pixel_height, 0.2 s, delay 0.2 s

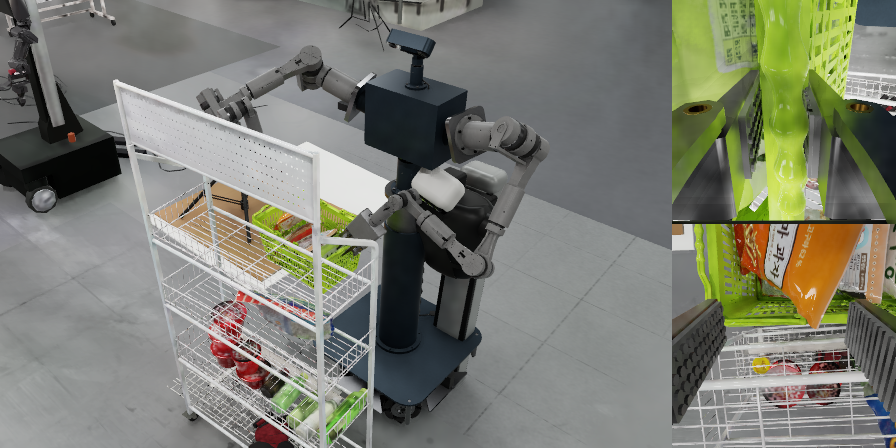R -203 1029 1737, 14 95 28, 73 9 -68, 60. L 25 1248 1675, -46 81 38, 61 59 -52, 16. Camera 1192, 0 56 83, 100 0 0

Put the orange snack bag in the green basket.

R243155242476505486502 L333219057497508501484
